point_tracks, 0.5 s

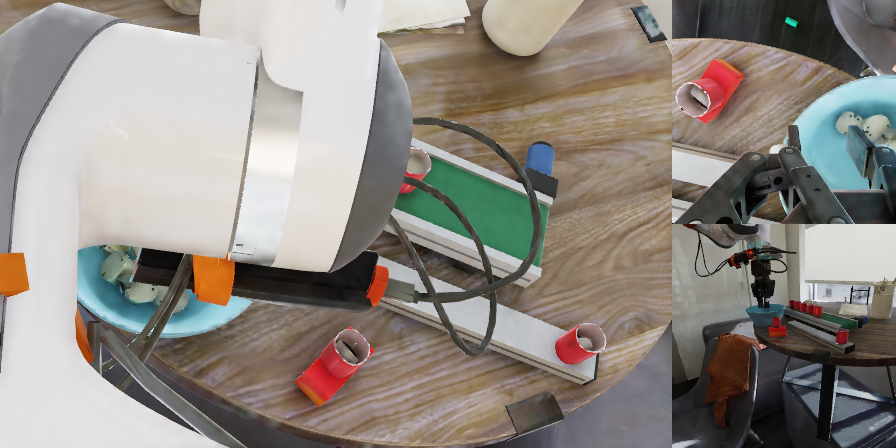R -80 41 681, -20 55 81, -98 -17 -13, 42. Camera 711, 31 -43 -85
0: (248.3, 185.4, 0.584)
1: (269.1, 286.4, 0.685)
2: (186.7, 273.3, 0.677)

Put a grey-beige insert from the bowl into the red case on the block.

0: (194.0, 157.0, 0.587)
1: (227.5, 254.2, 0.692)
2: (147.3, 273.6, 0.670)
